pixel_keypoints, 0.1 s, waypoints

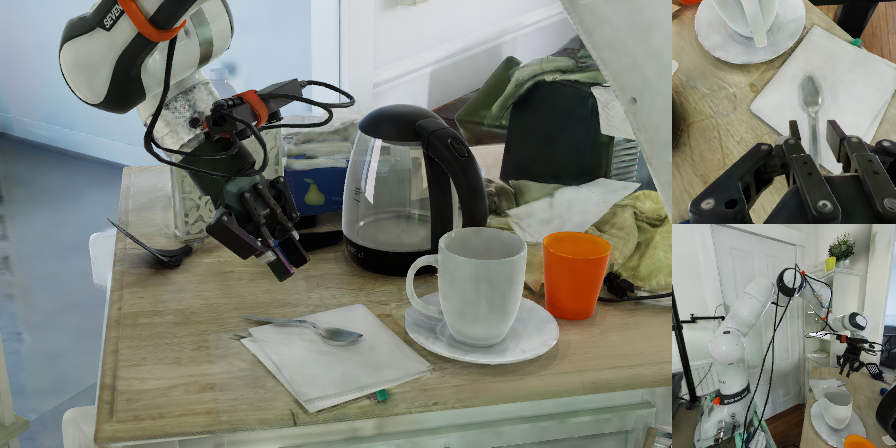R -52 43 999, 58 81 7, -45 39 -80, 30. Camera 498, 0 -93 -38

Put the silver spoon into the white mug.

R384452508455569501435593504
